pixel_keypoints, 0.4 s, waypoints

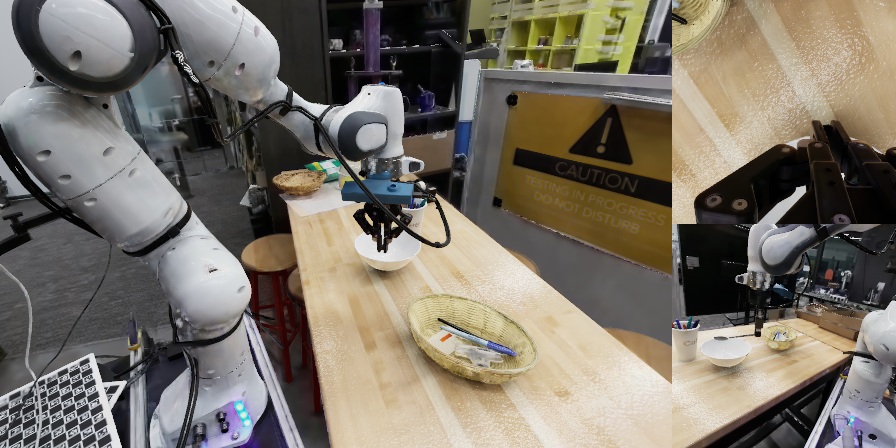R 108 52 785, 6 91 42, -93 -10 35, 11. Camera 543, -6 -89 -46

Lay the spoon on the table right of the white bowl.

R550454438556527460547524458
